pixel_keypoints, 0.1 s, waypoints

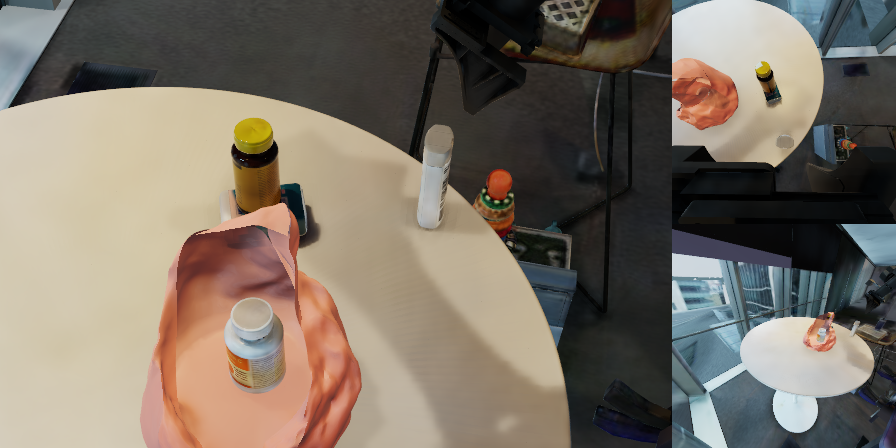R 141 -141 952, -53 48 70, 21 -72 66, 73. Camera 818, 0 -67 -74

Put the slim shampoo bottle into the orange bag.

R699201532613358530625266530
